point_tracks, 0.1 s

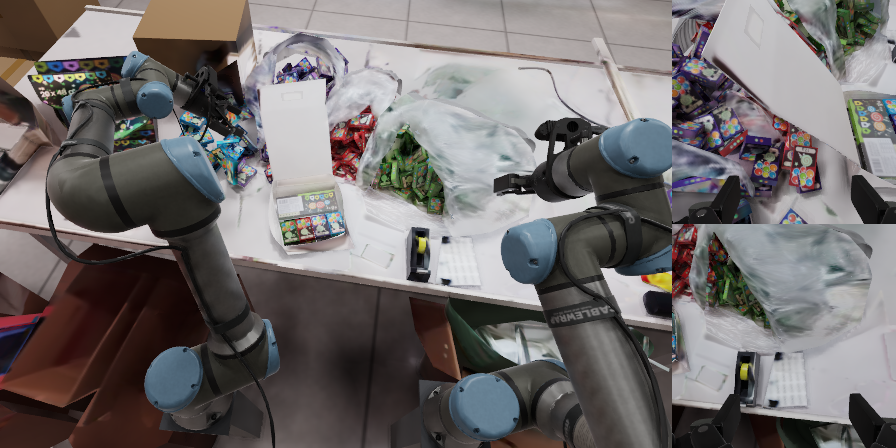R 375 -64 780, 0 8 100, 100 6 0, 87. L -279 -296 1132, 68 26 68, 21 83 -52, 87. Camera 1026, 3 -54 -84
0: (554.1, 181.0, 0.660)
1: (494.3, 191.0, 0.780)
2: (547.1, 194.0, 0.780)
10: (204.2, 104.3, 1.050)
11: (242.9, 136.5, 1.104)
12: (240.1, 111.4, 1.160)

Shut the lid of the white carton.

10: (205.3, 104.0, 1.056)
11: (243.6, 136.3, 1.109)
12: (241.3, 111.2, 1.165)
